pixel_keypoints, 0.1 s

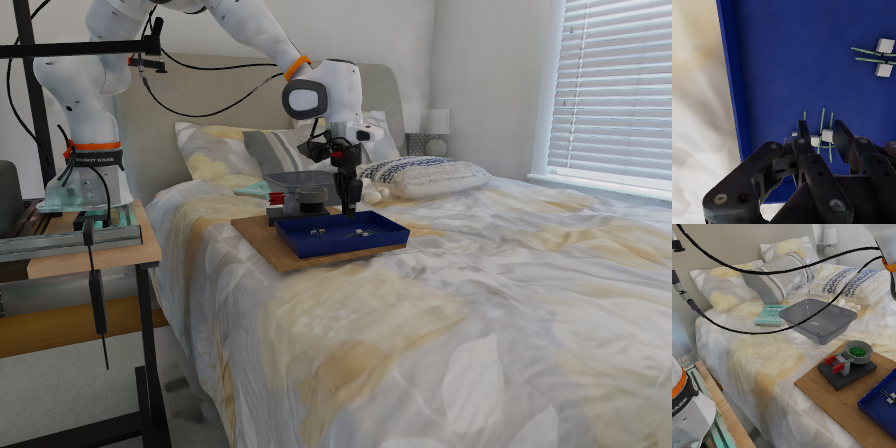R 31 -30 1066, 6 95 31, -32 -27 91, 29. Camera 344, 0 -97 -25

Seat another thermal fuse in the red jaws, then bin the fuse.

R515415499522491502515486496
